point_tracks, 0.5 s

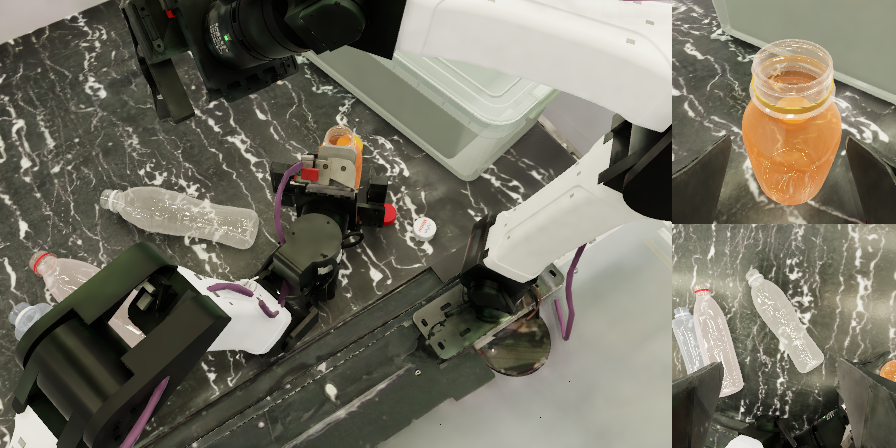R -134 -134 567, -64 -6 77, 70 -47 55, 87. L 2 -74 782, 16 -87 46, 99 14 -8, 87. Camera 705, 0 -47 -88
0: (267.2, 71.4, 0.476)
1: (153.7, 107.7, 0.538)
2: (243.0, 71.3, 0.596)
10: (322.3, 248.5, 0.727)
11: (376.4, 175.1, 0.778)
12: (299.2, 164.7, 0.787)

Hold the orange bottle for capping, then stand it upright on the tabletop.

0: (267.2, 71.4, 0.476)
1: (153.6, 107.7, 0.538)
2: (242.9, 71.3, 0.596)
10: (323.0, 247.4, 0.729)
11: (371.4, 173.8, 0.781)
12: (305.7, 164.6, 0.788)
